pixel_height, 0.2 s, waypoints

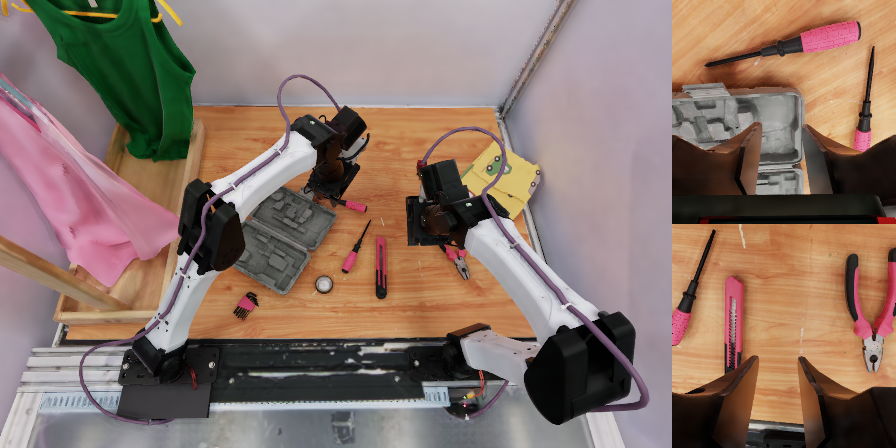R 194 726 351, -8 89 45, 100 5 8, 36. L -4 755 470, 16 96 23, 84 -1 -54, 36. Camera 844, 1 88 47, 100 -2 0

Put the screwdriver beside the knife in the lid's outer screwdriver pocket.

R435231134507490493501 L339206100503494500499
